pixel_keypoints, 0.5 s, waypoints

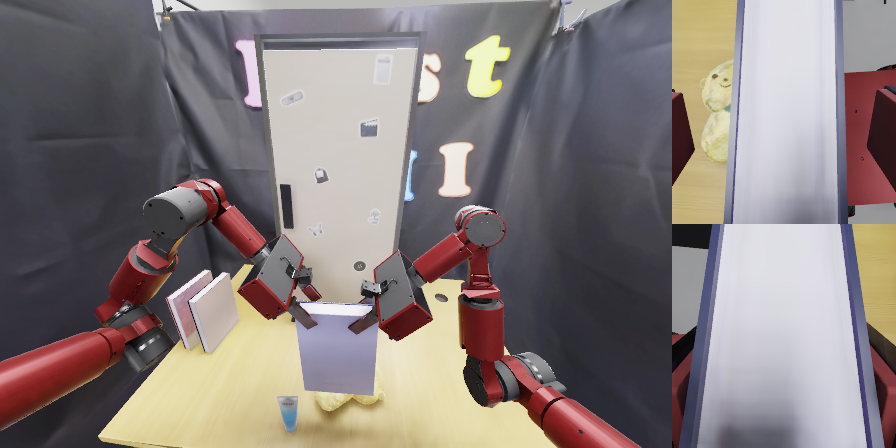R 43 194 467, -67 65 36, 9 -41 91, 34. L -50 172 468, 58 76 31, -5 41 -91, 64. Base. Camera 755, 1 -91 -41

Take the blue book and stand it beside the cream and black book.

R566593501521647536521635469 L442577510478644571480629456 B500500500
